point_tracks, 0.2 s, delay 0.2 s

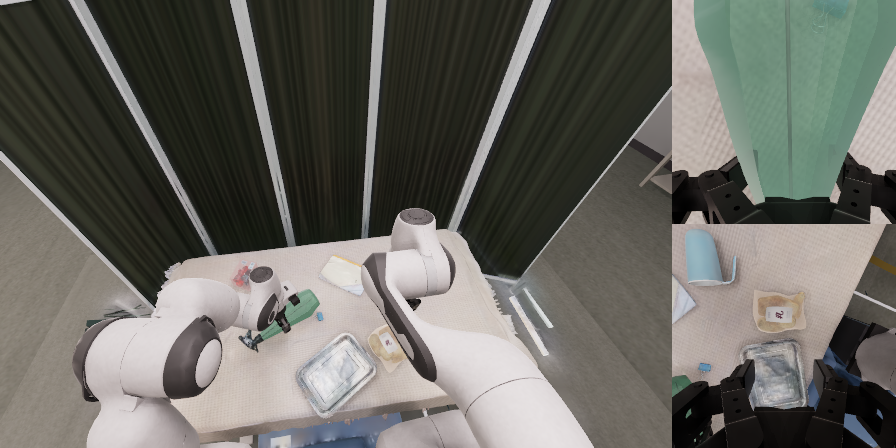R 174 220 816, 2 72 69, 47 60 -65, 53. L -207 374 1081, 4 69 72, 62 55 -56, 62. Camera 1107, -4 -68 -73
0: (402.7, 276.1, 0.733)
1: (389.4, 291.6, 0.839)
2: (405.0, 311.5, 0.792)
10: (275.1, 307.8, 0.995)
11: (287.0, 331.3, 1.058)
12: (275.9, 315.1, 1.104)

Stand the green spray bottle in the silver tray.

0: (402.7, 276.1, 0.733)
1: (389.3, 291.6, 0.840)
2: (405.0, 311.5, 0.792)
10: (277.7, 305.5, 0.985)
11: (289.7, 328.9, 1.044)
12: (282.7, 322.6, 1.069)
